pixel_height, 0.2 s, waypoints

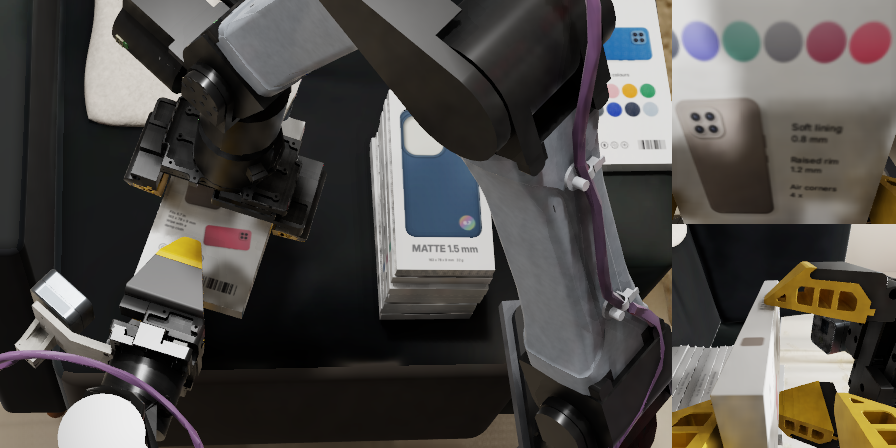R -17 1007 378, 28 1 96, -1 -100 1, 46. L 9 1015 437, -7 100 -1, 96 6 -28, 88. Camera 1229, 9 92 38, 100 -10 0

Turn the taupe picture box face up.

R186266222500501499499 L221196226503502501490
